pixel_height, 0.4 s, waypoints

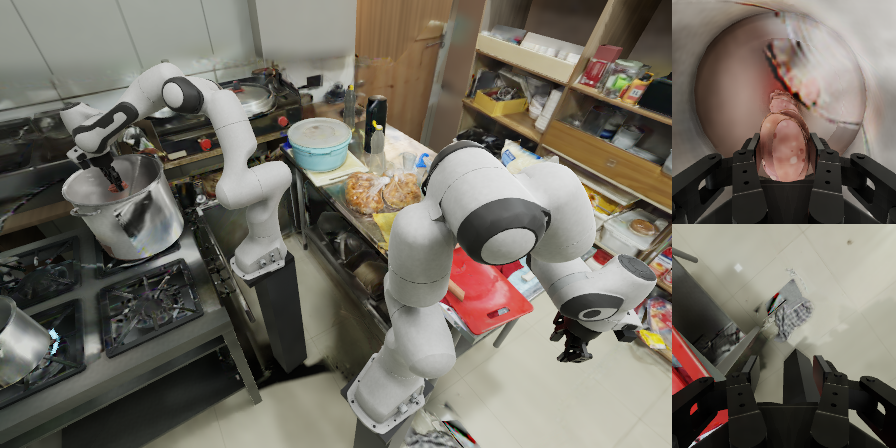R 592 818 414, 0 100 0, -14 0 -99, 48. L -890 773 1079, 3 100 0, -78 2 62, 41. Camera 976, 0 67 74, 100 0 0

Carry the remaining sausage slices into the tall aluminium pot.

R560347157499499500500 L128207093500502503499
